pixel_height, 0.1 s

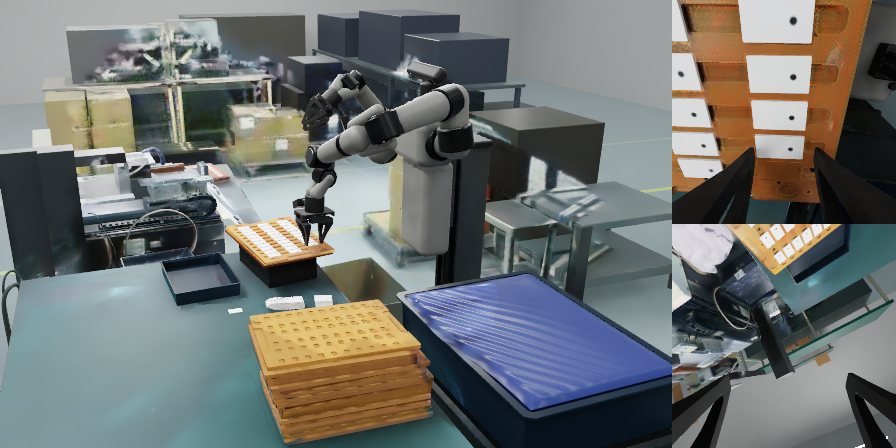R -93 442 2111, -70 65 -29, 1 -40 -92, 89. L -64 728 1855, -3 100 -5, 88 5 47, 44. Camera 846, 0 34 94, 100 0 0

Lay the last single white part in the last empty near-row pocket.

L311236133500500502495
